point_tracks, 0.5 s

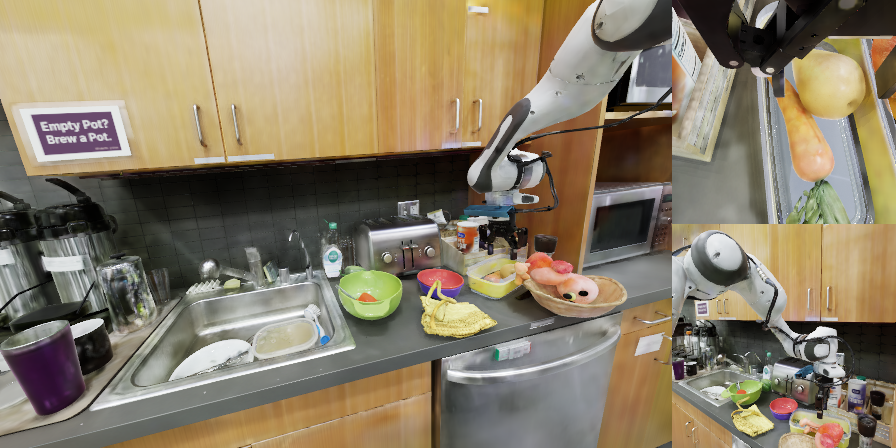R 554 105 765, 10 99 13, 37 9 -92, 69. Camera 409, -8 -98 -21
0: (501.4, 220.0, 0.749)
1: (488.3, 252.8, 0.806)
2: (516.0, 258.5, 0.724)

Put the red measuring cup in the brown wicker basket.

0: (465.7, 208.1, 0.714)
1: (456.7, 244.1, 0.765)
2: (478.1, 248.2, 0.678)
